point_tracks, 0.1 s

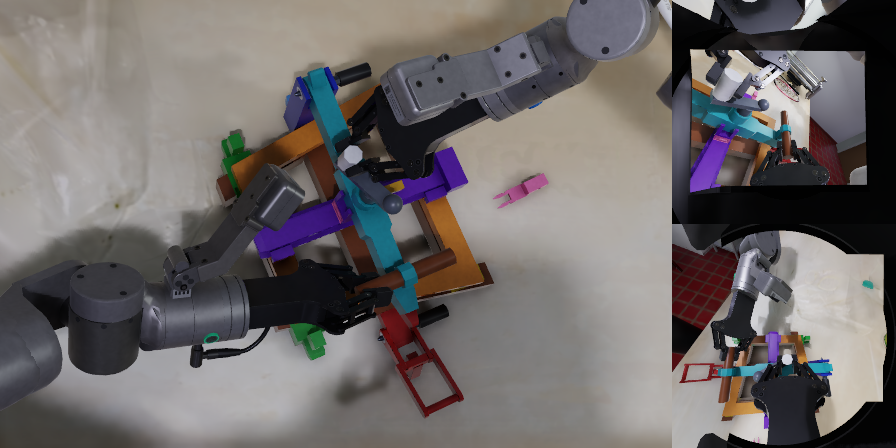R 15 -63 732, -79 36 50, -39 -92 5, 18. L 39 63 754, 89 -6 44, 41 51 -76, 17. Camera 848, 18 -23 -96
0: (463.9, 101.1, 0.672)
1: (360.3, 175.8, 0.731)
2: (344.6, 138.5, 0.733)
10: (259.4, 302.6, 0.701)
11: (384.8, 300.2, 0.740)
12: (367.6, 278.4, 0.768)

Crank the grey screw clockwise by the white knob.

0: (472.0, 95.1, 0.674)
1: (366.5, 165.8, 0.734)
2: (354.1, 135.8, 0.736)
10: (259.4, 302.6, 0.701)
11: (381.8, 296.3, 0.745)
12: (370.6, 282.1, 0.763)
